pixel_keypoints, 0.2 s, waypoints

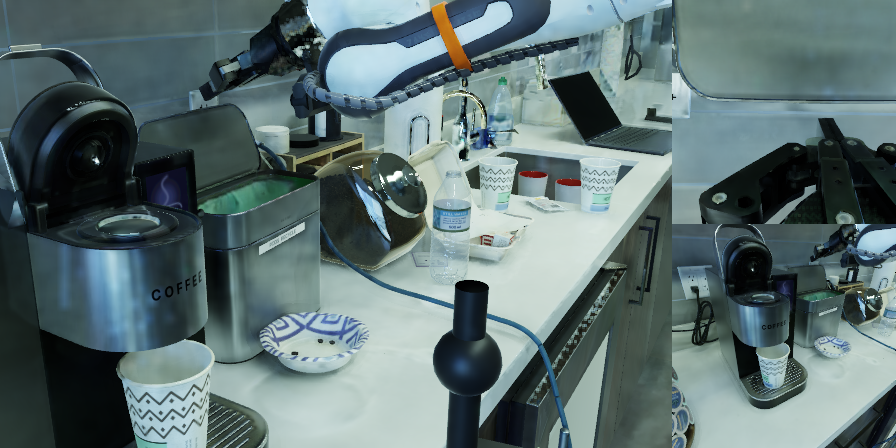R -178 -189 1018, -78 32 54, -47 27 -84, 0. Camera 486, 0 -95 -31

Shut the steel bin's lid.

R405266533350312531339315528
